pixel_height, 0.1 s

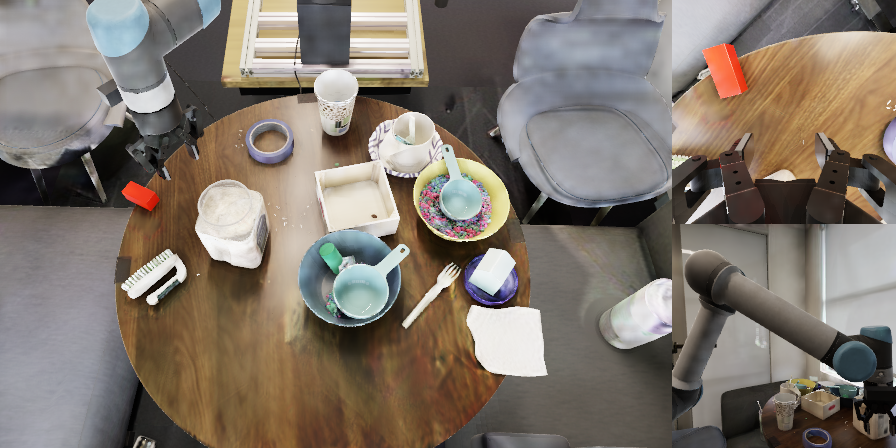R -282 713 488, 1 99 -10, 66 7 75, 55. Camera 815, 0 89 45, 100 -1 0

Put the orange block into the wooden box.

R144174078509480501501
